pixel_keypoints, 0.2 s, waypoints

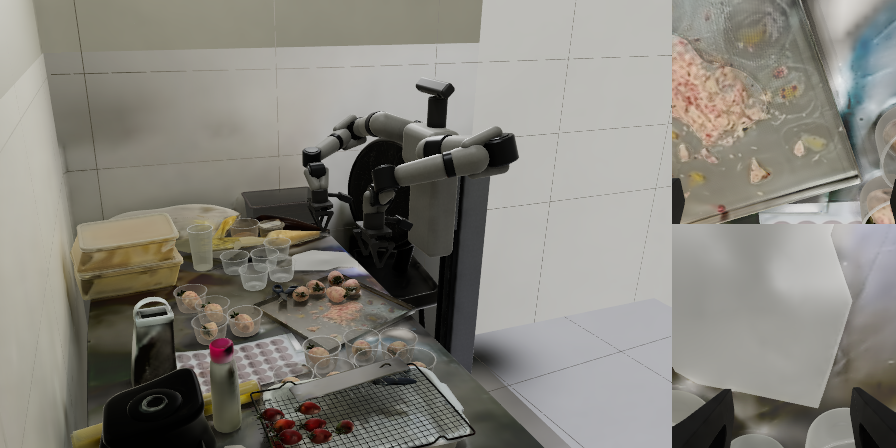R -51 7 2049, 3 94 35, 31 32 -90, 50. L 100 91 1631, -1 94 34, 35 32 -88, 89. Camera 858, 0 -94 -34

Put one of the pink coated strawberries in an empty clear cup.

R484452500481496502488508498 L540487494547561494531539494
